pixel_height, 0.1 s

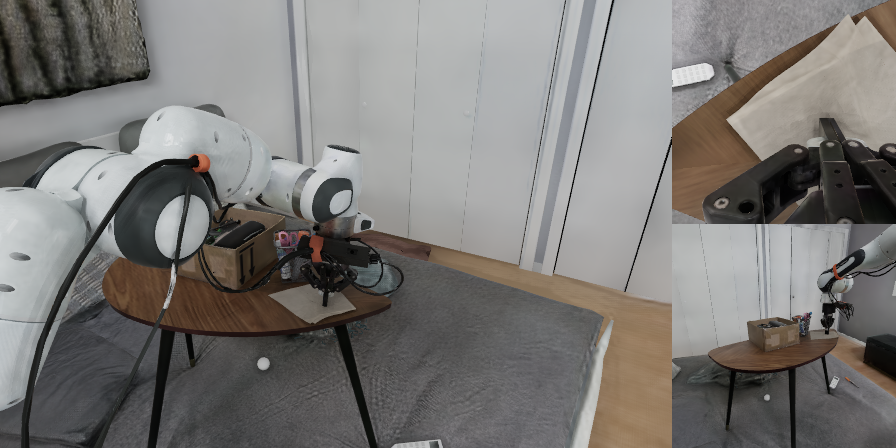R -27 569 870, -11 99 -2, -98 -11 14, 0. Camera 584, 0 40 91, 100 1 0

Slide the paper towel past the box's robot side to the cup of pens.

R338297012500500493501
